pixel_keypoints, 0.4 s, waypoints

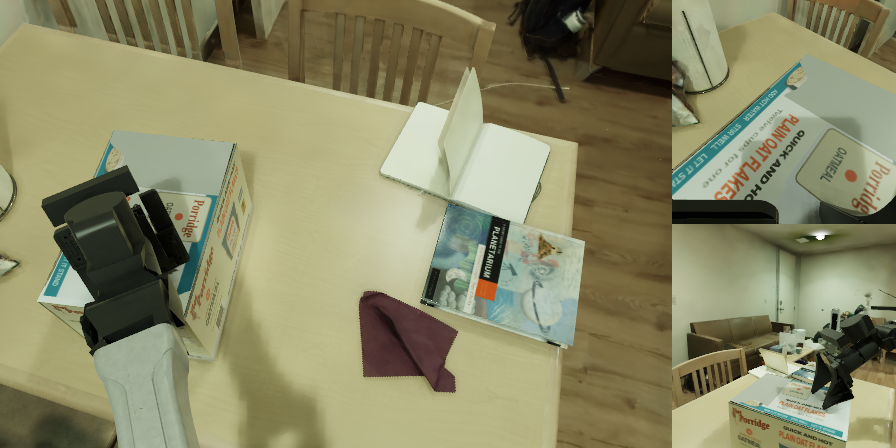R -268 42 694, -43 -34 84, 86 -43 27, 71. Camera 814, 0 -52 -85

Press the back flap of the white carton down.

R305640384261588405338543405
